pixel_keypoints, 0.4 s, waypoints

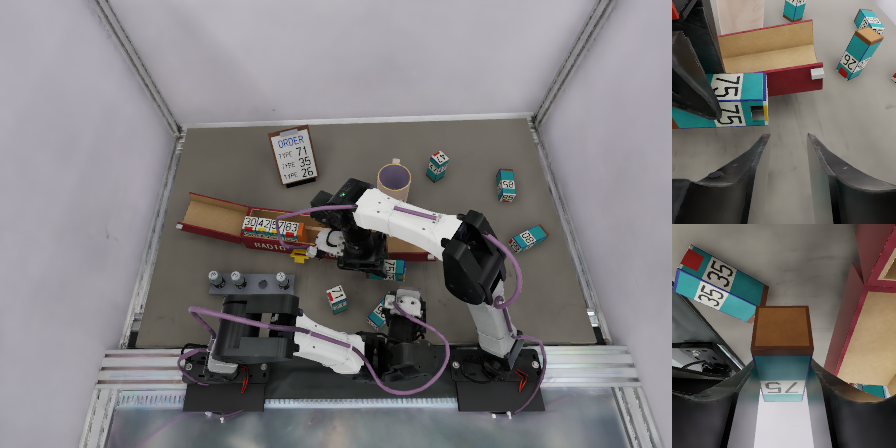R 105 100 915, 20 58 79, 16 -82 55, 35. L 165 150 872, 23 -81 54, 95 8 -29, 30. Camera 965, -5 -49 -87

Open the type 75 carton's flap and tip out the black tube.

R539522500544577504546552497 L564670506582595510563592507
